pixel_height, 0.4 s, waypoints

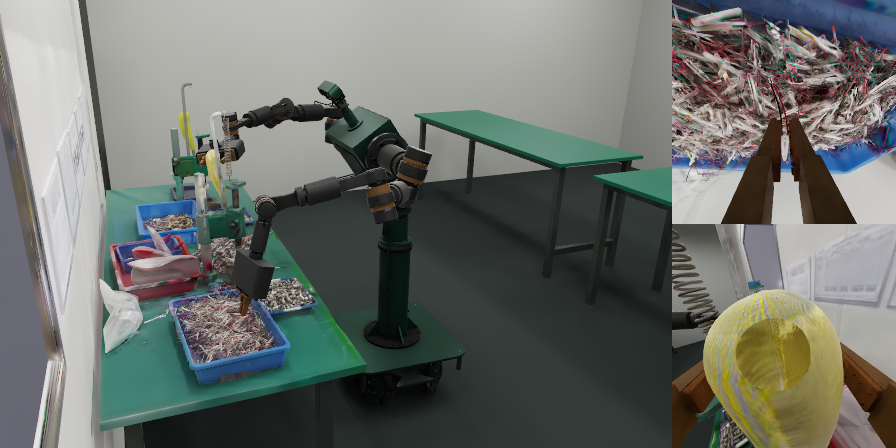R -386 454 1806, -6 7 -100, -99 15 7, 61. L -246 751 1391, -24 95 -17, 56 -1 -83, 5. Base. Camera 845, 0 34 94, 100 0 0

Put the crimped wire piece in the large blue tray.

R212162391500500500498 L245317076500500500495 B500500500
